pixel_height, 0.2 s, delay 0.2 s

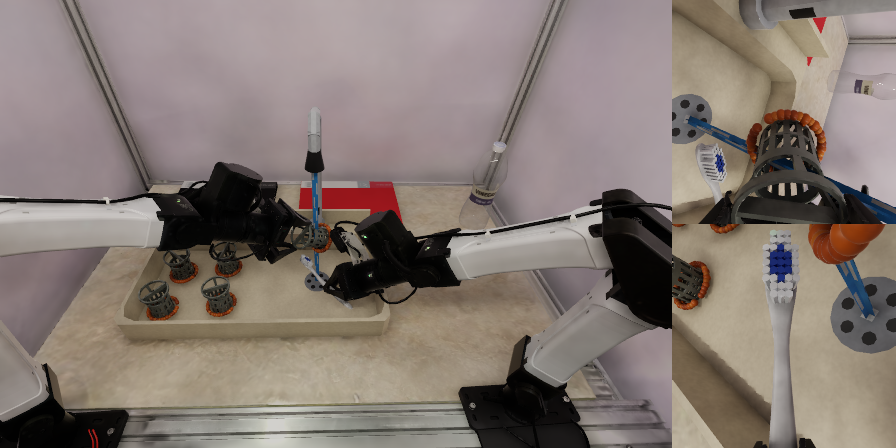R 4 536 412, -69 68 26, 68 48 56, 13. L -65 456 482, 67 57 48, 47 -82 32, 58. Camera 638, 2 66 75, 100 -2 0

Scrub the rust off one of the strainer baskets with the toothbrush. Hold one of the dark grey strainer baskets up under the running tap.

R329283108502498502487 L299236177498501501459
